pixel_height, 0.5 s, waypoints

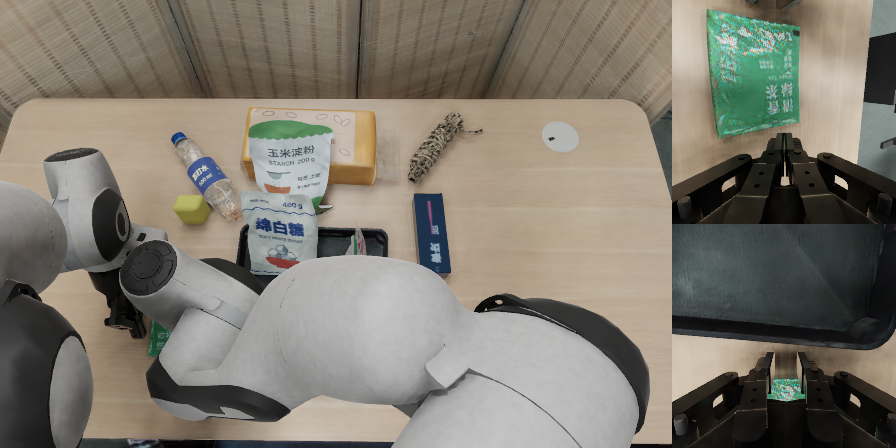R -220 857 166, -1 100 -2, 5 -2 -100, 22. L -349 847 164, 5 82 -57, 2 -57 -82, 1. Camera 884, 0 92 39, 100 0 0

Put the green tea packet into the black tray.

R212326024502500502501 L138325023499501501499
